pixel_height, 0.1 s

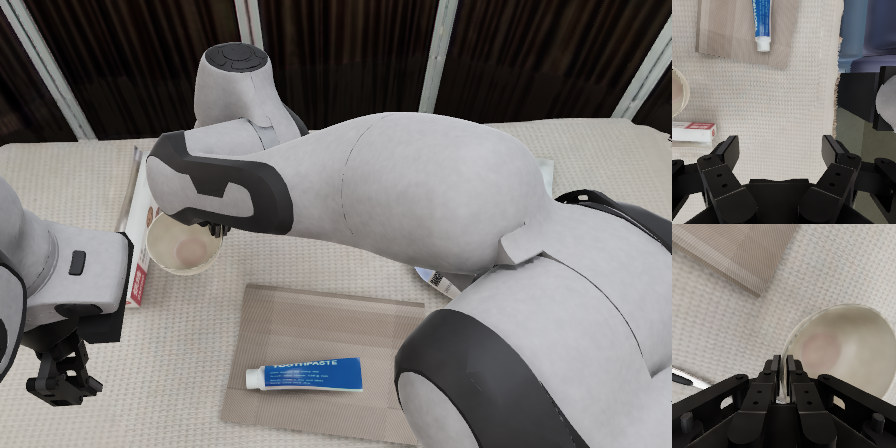R -183 749 443, -22 97 -9, -88 -24 -41, 6. L -253 568 187, 2 100 -1, 6 -1 -100, 74. Camera 878, 0 86 51, 100 0 0

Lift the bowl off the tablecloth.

R241244152495507509495 L108342307501501490500
